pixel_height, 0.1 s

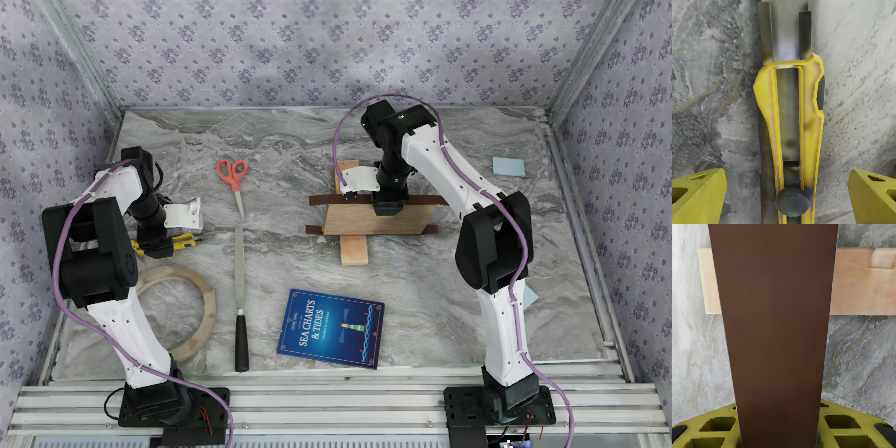R 95 844 523, -12 99 -2, -7 1 100, 22. L -379 940 496, 0 100 2, 19 2 -98, 60. Camera 971, 0 87 49, 100 0 0

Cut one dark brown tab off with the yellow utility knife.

R383207122500501501478 L168242015497501499500
